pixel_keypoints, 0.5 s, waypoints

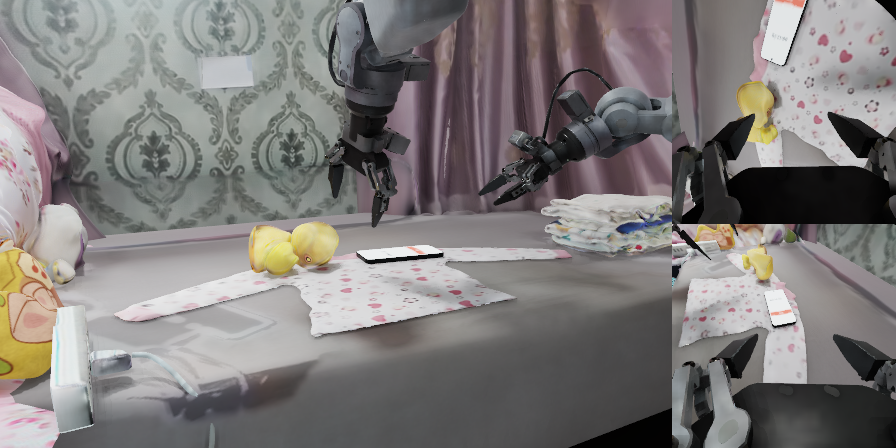R 294 -49 996, -83 55 14, 0 -24 97, 98. L 29 -21 819, -10 82 56, 62 49 -62, 97. Camera 263, -1 -98 -20

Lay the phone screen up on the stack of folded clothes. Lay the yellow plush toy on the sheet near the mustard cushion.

R640442527611512501583495497 L494365570509487563462440555
